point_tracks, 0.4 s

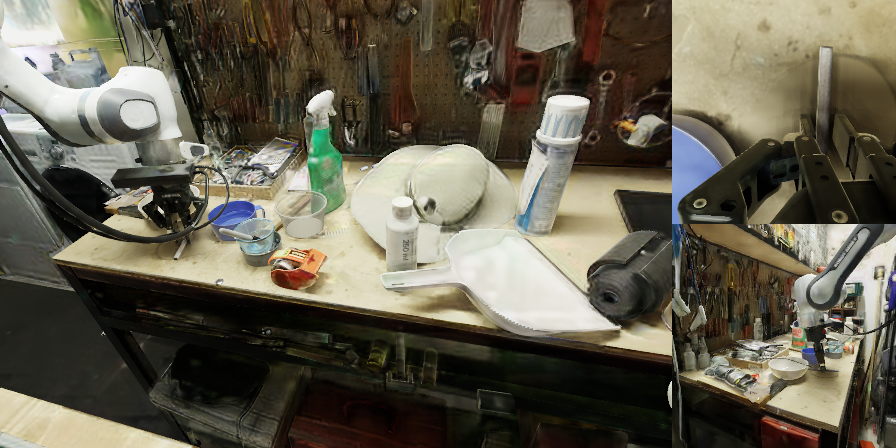R -338 32 774, 8 93 35, -100 8 1, 21. Camera 447, -8 -82 -56
0: (170.6, 185.9, 0.732)
1: (193.1, 237.5, 0.774)
2: (174.6, 239.0, 0.775)

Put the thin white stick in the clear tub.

0: (170.4, 186.6, 0.732)
1: (188.0, 238.8, 0.773)
2: (178.9, 239.6, 0.773)
